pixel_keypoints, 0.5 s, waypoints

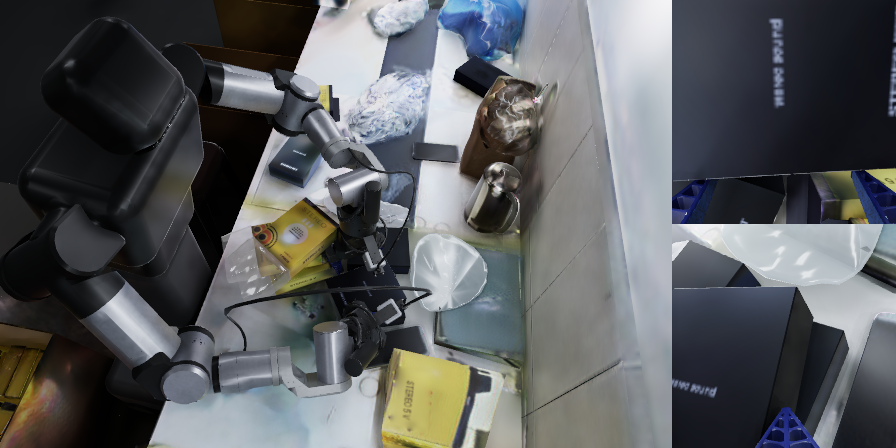R 99 222 1129, 41 -15 90, 56 82 -12, 0. L 50 113 1199, 1 75 66, -92 26 -28, 89. Camera 1159, 0 -55 -84

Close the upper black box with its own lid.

R517667497531632499536642500 L510520492490582490530559495
